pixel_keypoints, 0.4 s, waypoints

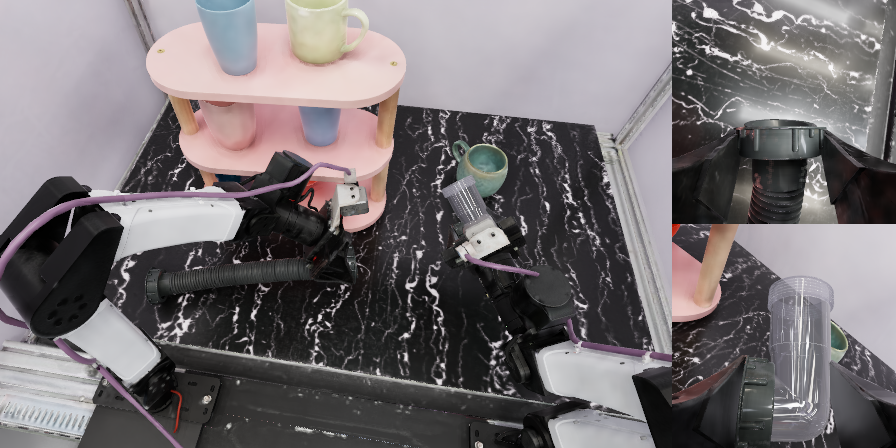R 228 -3 728, -31 -82 49, 82 -49 -30, 64. L 22 68 758, 84 38 40, 7 64 -76, 64. Camera 767, 0 -56 -83

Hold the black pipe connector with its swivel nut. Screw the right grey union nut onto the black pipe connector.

R671573493604508476634465466 L455505491517571476514534473
